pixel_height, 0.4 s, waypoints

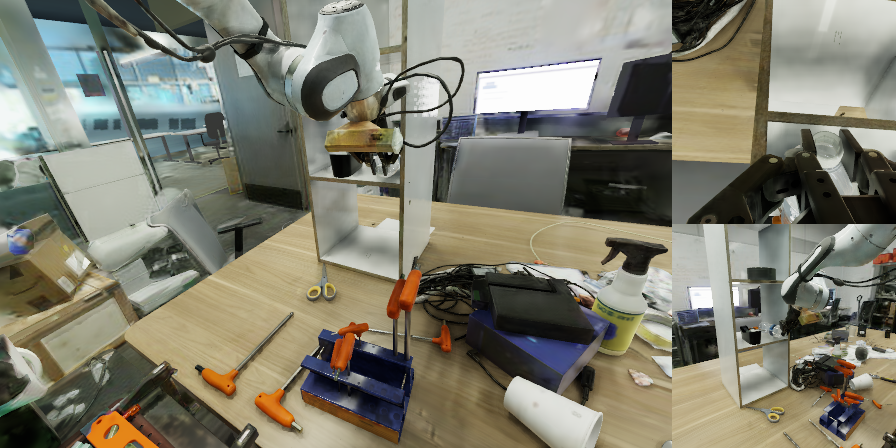R 93 178 670, 21 86 46, -91 0 42, 25. Camera 534, -4 43 90, 100 9 0

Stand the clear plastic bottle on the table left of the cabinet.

R377164375499499500476
